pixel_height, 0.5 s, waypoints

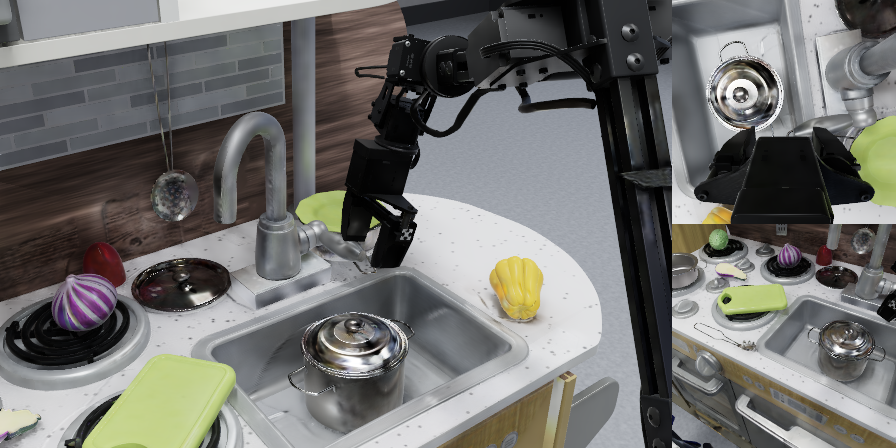R 33 348 623, -22 97 -12, -44 1 90, 51. Camera 416, 0 47 88, 100 0 0

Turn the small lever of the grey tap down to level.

R369242067501500500500
